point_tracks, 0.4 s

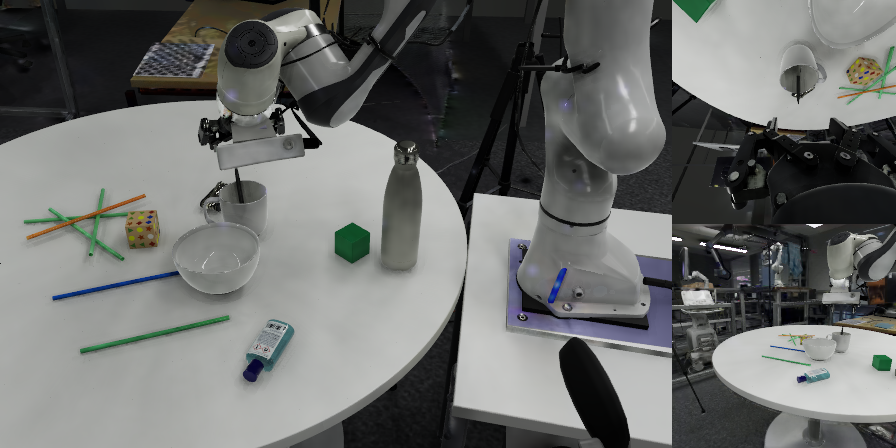R -174 -146 1201, -17 28 95, -96 16 -22, 88. Camera 775, 0 -82 -57
0: (243.4, 115.3, 1.088)
1: (269.8, 139.7, 1.213)
2: (211.0, 147.8, 1.189)

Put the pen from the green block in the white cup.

0: (241.1, 115.1, 1.088)
1: (267.7, 139.3, 1.214)
2: (208.9, 147.3, 1.190)
